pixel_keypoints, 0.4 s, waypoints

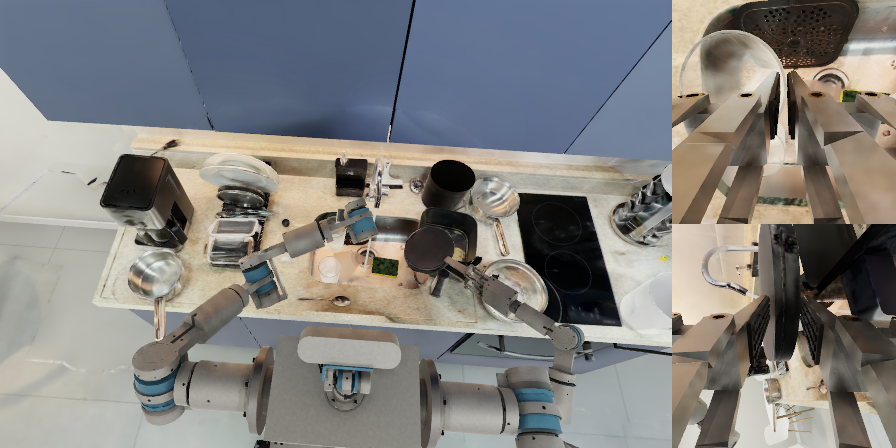R 347 124 1241, -62 -45 64, 22 68 70, 26. L 34 16 1425, -5 18 98, 99 10 3, 6. Camera 1504, 1 -48 -88

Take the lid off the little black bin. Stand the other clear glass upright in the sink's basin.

R640643483603607476603616472 L511518564510526558507525558
